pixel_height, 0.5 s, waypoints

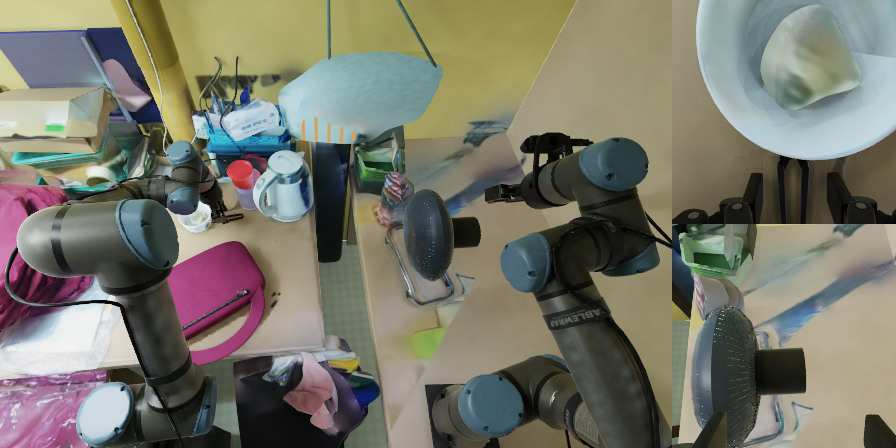R 397 667 509, -1 88 48, 100 0 2, 88. L -343 1067 728, 14 99 3, -24 0 97, 46. Camera 1094, 2 84 55, 100 -3 0

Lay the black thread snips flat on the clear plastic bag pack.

L225217015500500500499
